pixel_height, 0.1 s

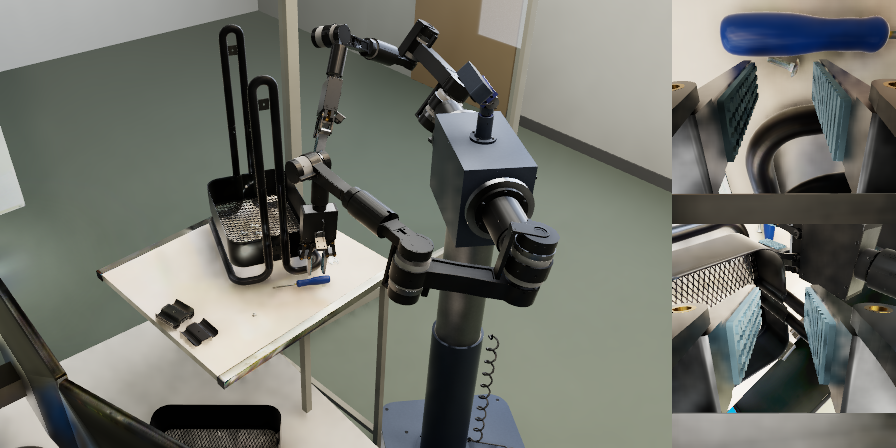R -48 945 1730, -19 74 -65, 22 -61 -76, 25. L -55 1213 1556, -6 100 4, -97 -5 -22, 31. Camera 1251, 0 56 83, 100 0 0

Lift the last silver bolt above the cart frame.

R319153306500500500502 L316269036500500500501
